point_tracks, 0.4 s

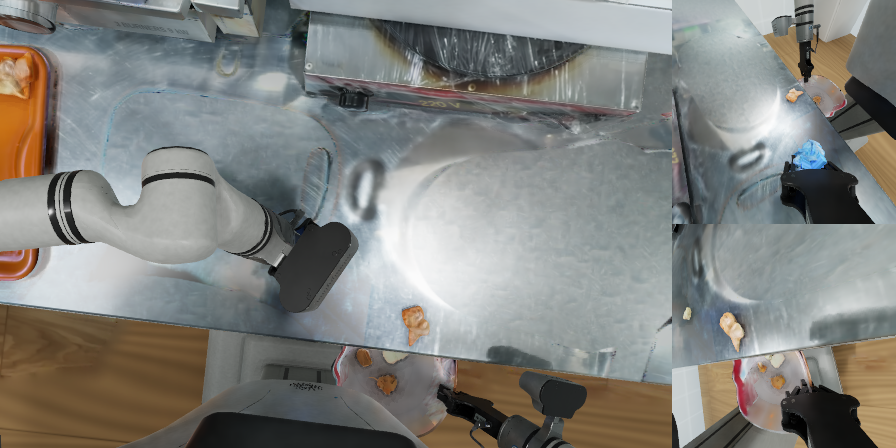R 181 276 883, -50 -17 85, 81 25 53, 4. L -34 46 735, 28 21 94, -59 81 0, 37. Camera 808, 4 2 -100
0: (501.6, 427.3, 0.781)
1: (440.7, 391.0, 0.877)
2: (451.0, 392.2, 0.890)
10: (277.5, 242.9, 0.622)
11: (298.8, 274.6, 0.735)
12: (323.3, 241.3, 0.735)

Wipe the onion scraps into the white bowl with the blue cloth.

0: (501.7, 427.3, 0.781)
1: (441.7, 391.1, 0.878)
2: (450.2, 392.1, 0.888)
10: (241.8, 233.3, 0.622)
11: (279.8, 253.8, 0.734)
12: (287.2, 241.2, 0.734)
